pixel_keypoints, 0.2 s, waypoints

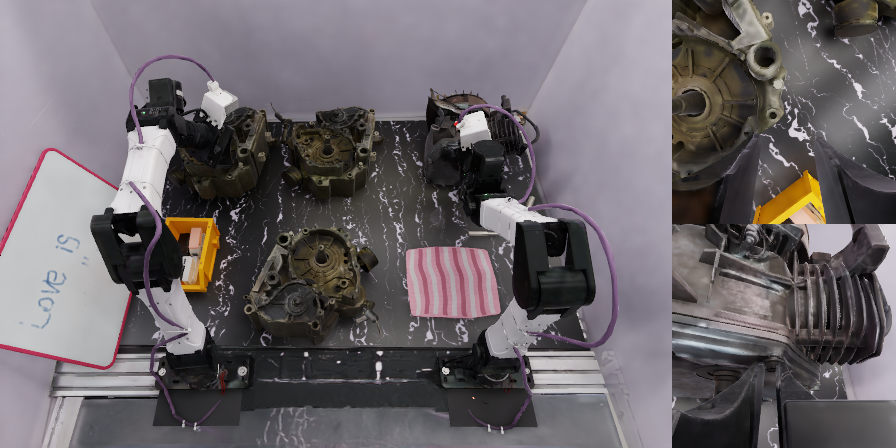R 350 -179 1016, 18 -70 69, 89 -18 -41, 10. L -268 -163 969, 43 -7 90, 77 54 -32, 40. Camera 949, 0 -51 -86

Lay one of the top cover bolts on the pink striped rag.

R643443499636398496645395500 L349390499397408498378387501
